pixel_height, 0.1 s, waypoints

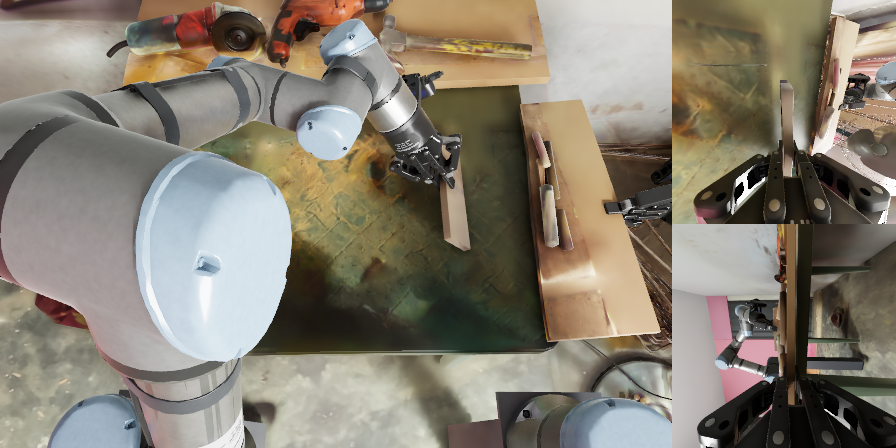R 462 823 379, -100 -6 -8, -6 100 0, 12. L 157 760 408, 54 78 -30, 82 -58 -3, 17. Camera 839, -4 92 40, 100 4 0

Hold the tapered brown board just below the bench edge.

R602210015500501499488 L434185075500499493483
